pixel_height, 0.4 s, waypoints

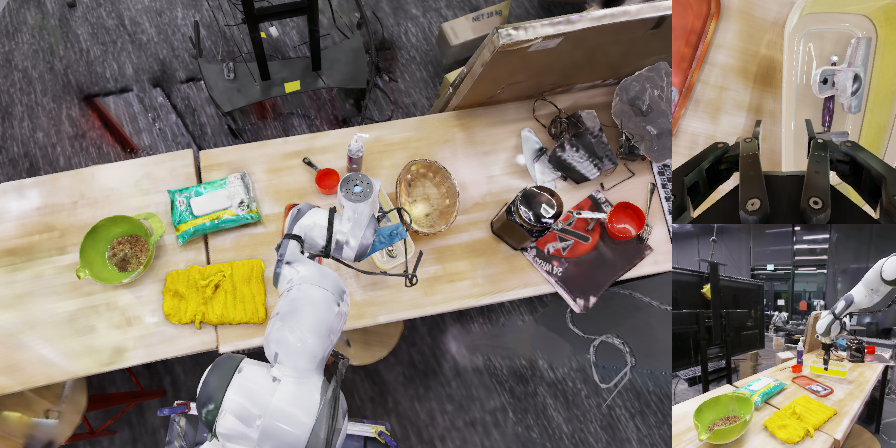R 65 1157 334, 7 100 3, 89 -8 45, 40. Camera 1216, 0 96 29, 100 0 0

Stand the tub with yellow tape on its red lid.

R361234060501500500461
